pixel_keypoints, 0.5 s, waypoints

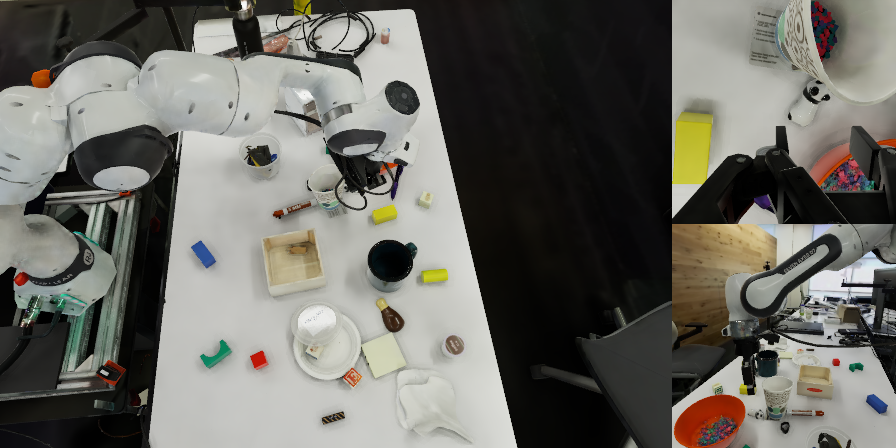R 58 -122 1082, -17 31 94, -46 -86 20, 50. Camera 999, -1 -45 -89

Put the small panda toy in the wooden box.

R538399508532448506519418506
